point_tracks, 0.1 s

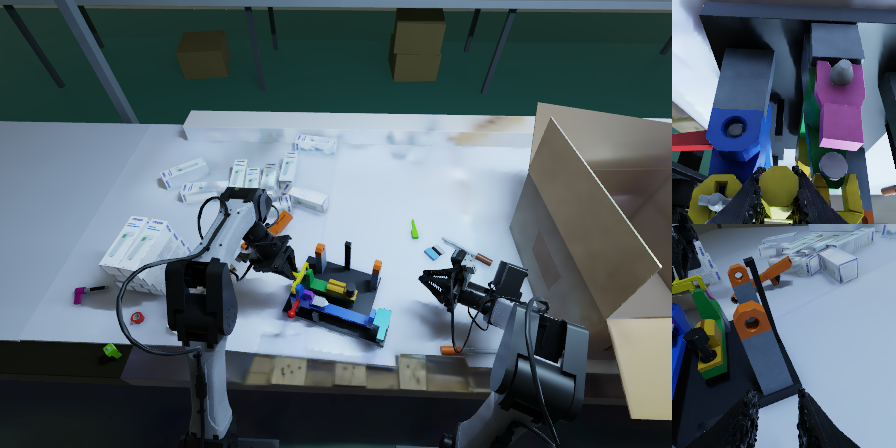R 221 131 847, -82 -30 48, 57 -46 68, 22. L -110 126 861, 49 69 52, 34 -71 62, 15. Camera 872, -1 -62 -78
0: (475.4, 296.7, 0.790)
1: (422.4, 282.0, 0.833)
2: (429.0, 272.3, 0.862)
10: (263.1, 242.4, 0.799)
11: (295.0, 268.8, 0.872)
12: (289.1, 280.0, 0.850)

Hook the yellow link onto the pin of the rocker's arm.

0: (475.3, 296.7, 0.790)
1: (422.4, 281.9, 0.833)
2: (428.9, 272.4, 0.861)
10: (264.2, 243.7, 0.806)
11: (294.5, 270.8, 0.879)
12: (289.0, 281.0, 0.859)
